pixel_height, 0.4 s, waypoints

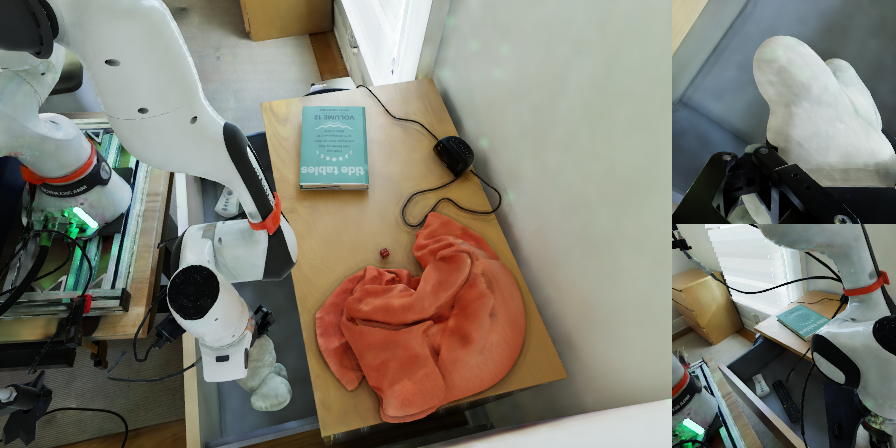R -157 877 190, 6 100 0, 64 -4 77, 70. Camera 843, 1 88 48, 100 -1 0

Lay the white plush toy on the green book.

R244290101513530496459
